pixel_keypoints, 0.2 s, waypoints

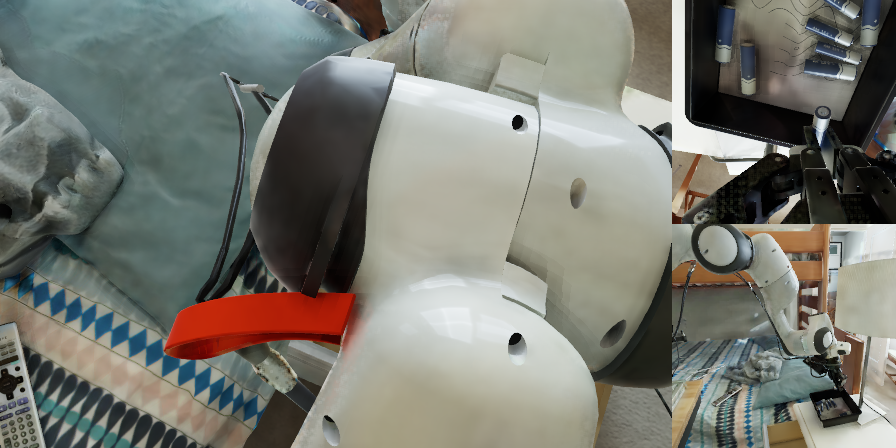R 122 -184 1028, 16 14 98, -96 -20 19, 10. Camera 1123, 0 -41 -91

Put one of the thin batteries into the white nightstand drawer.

R595230485607290487591286485
